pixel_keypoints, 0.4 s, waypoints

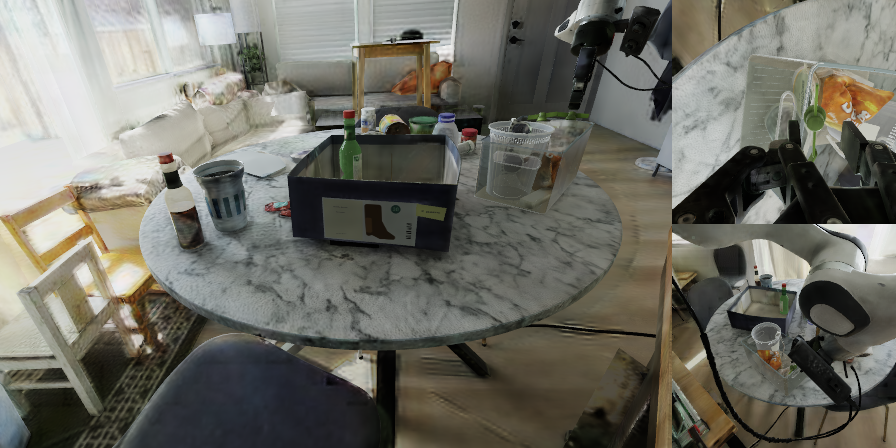R 537 -276 783, -24 97 3, -51 -10 -85, 36. Camera 339, -6 -87 -49

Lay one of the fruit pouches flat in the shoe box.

R750258495734343502737330493
